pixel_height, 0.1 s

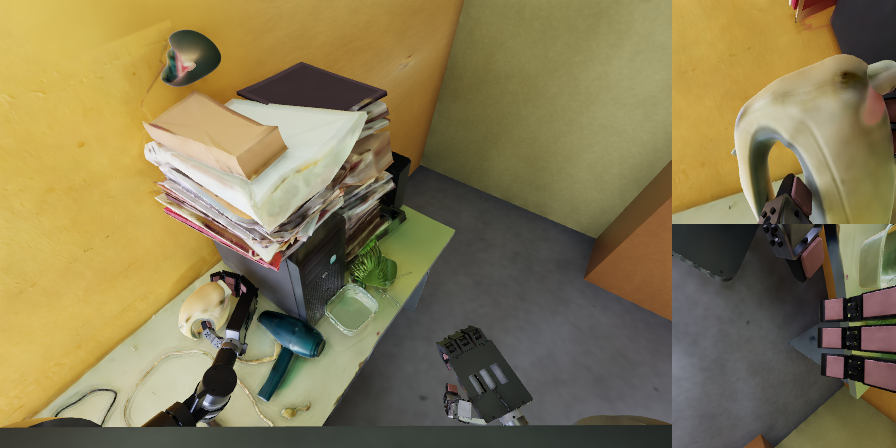R 287 855 254, -78 55 29, 43 14 89, 48, tips -26 91 161, -30 138 166, -36 162 144, -32 181 117. L -383 888 450, -47 80 37, 12 47 -88, 66, tips -36 -90 165, 4 -179 185, -14 -194 156, -20 -208 125. Base. Camera 1000, 0 75 67, 100 0 0

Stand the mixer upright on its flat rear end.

R452375146500500500499t500500500i500500500m500500500r500501500 L211310111500500500498t500500500i499501500m500500500r500500500
